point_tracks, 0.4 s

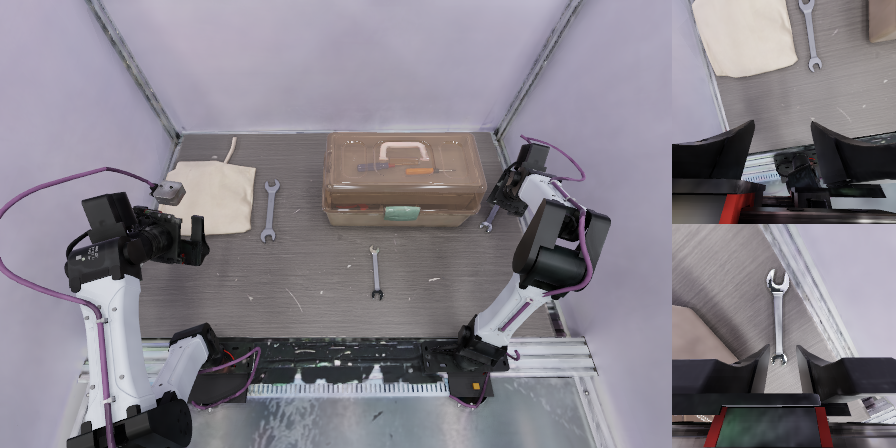R 482 -51 945, 33 3 94, 83 46 -31, 43. L -333 46 723, 12 -20 97, 98 15 -9, 90. Camera 864, -1 -49 -87
0: (509.8, 202.4, 0.831)
1: (491.9, 201.4, 0.954)
2: (513.7, 211.2, 0.935)
10: (148.6, 261.5, 0.606)
11: (209.1, 248.4, 0.718)
12: (162.3, 240.9, 0.728)

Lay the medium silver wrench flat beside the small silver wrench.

0: (508.3, 197.4, 0.836)
1: (491.8, 194.0, 0.957)
2: (513.1, 204.2, 0.939)
10: (148.6, 261.5, 0.606)
11: (209.0, 248.5, 0.718)
12: (162.4, 240.9, 0.728)
